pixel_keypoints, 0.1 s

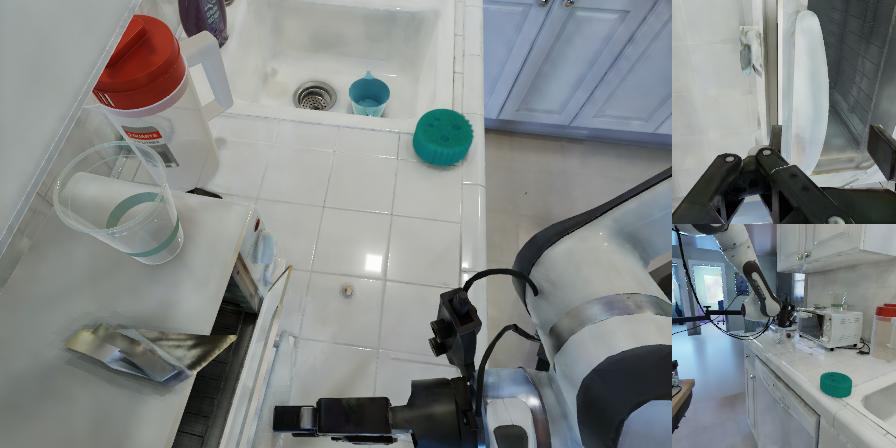R -43 187 407, -99 6 14, 16 48 86, 65. Camera 824, 0 -46 -89

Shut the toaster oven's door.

R583794499443787501463798493
